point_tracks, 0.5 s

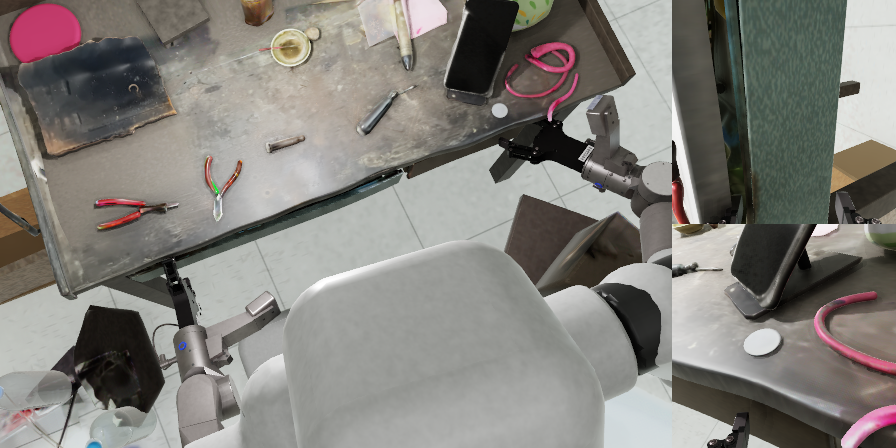R 324 -169 1159, -76 -45 47, 63 -68 37, 70. L -274 82 1116, -33 -68 66, 18 64 75, 70. Camera 1050, 0 -21 -98
0: (579.4, 156.6, 1.103)
1: (503.3, 145.7, 1.143)
2: (529.9, 114.1, 1.176)
10: (189.7, 326.2, 1.037)
11: (186.5, 286.4, 1.150)
12: (167.5, 256.0, 1.082)

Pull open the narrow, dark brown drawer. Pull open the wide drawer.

0: (579.2, 155.8, 1.104)
1: (503.2, 145.0, 1.144)
2: (529.9, 113.5, 1.177)
10: (190.3, 326.0, 1.038)
11: (187.4, 286.3, 1.150)
12: (168.3, 255.9, 1.083)
